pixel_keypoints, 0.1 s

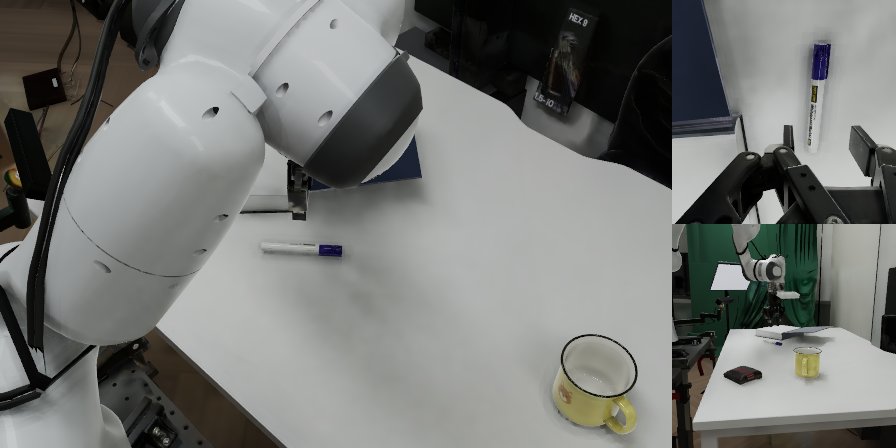R -53 -32 1190, -3 71 71, -5 71 -71, 45. Camera 938, 0 -69 -72

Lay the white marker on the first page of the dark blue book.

R459395496463461499461508497
